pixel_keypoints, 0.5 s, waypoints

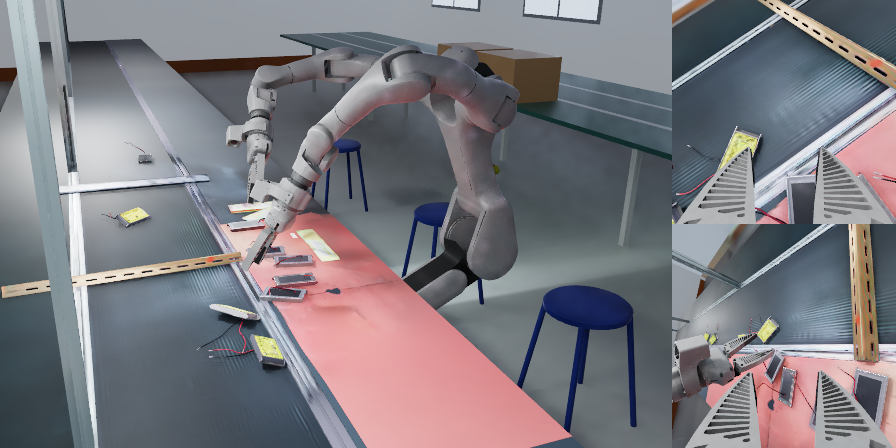R -231 -91 1997, 0 88 -47, -35 44 83, 82. L -216 99 1814, -51 83 22, 22 -12 97, 84. Camera 815, 0 -94 -34

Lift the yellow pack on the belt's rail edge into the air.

R423407479426432468415471466 L439512467424567470404574466
